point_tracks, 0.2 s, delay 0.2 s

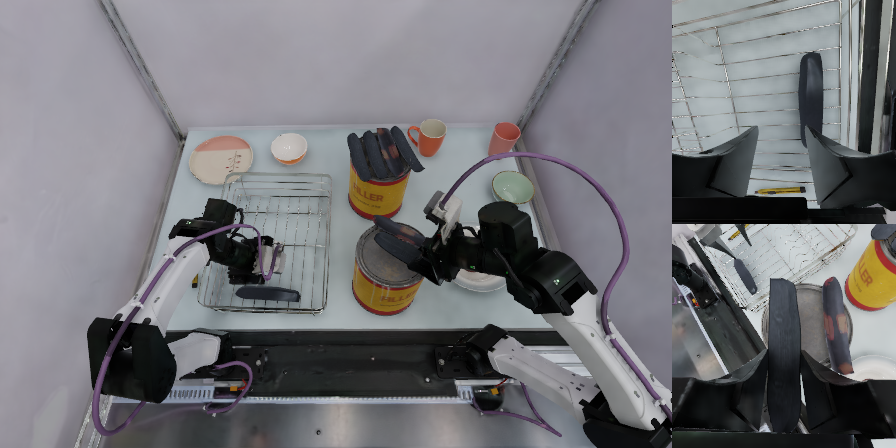R 159 65 731, -73 -11 68, 57 -65 51, 37. L -183 109 912, 58 35 74, -13 93 -34, 57. Camera 953, -2 -52 -86
0: (477.9, 269.0, 0.650)
1: (410.6, 267.6, 0.716)
2: (424.0, 247.3, 0.745)
10: (221.5, 254.3, 0.824)
11: (257.9, 284.0, 0.899)
12: (264.1, 253.3, 0.925)

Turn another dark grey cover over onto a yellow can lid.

0: (481.6, 272.8, 0.659)
1: (417.4, 267.5, 0.732)
2: (427.6, 251.3, 0.752)
10: (221.6, 260.4, 0.832)
11: (255.1, 295.3, 0.896)
12: (261.2, 265.9, 0.936)
